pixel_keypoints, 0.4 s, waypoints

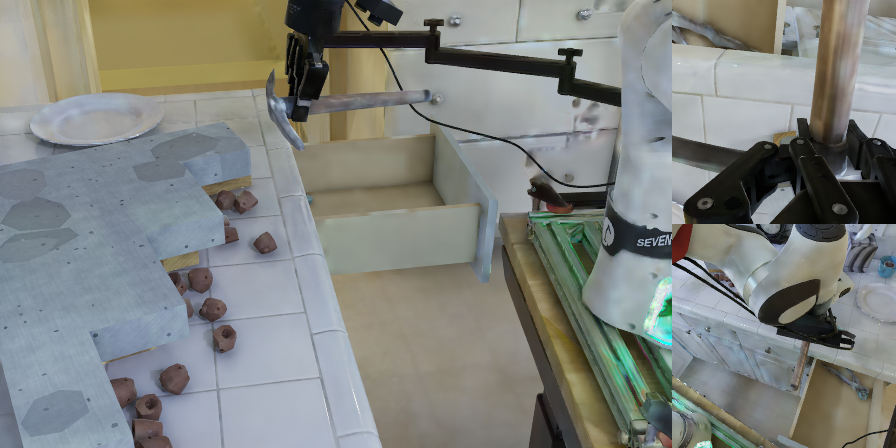R -53 -161 1162, -18 86 48, 26 51 -82, 31. Camera 569, 0 -86 -51

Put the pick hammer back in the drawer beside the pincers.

R502216539484328531485337553
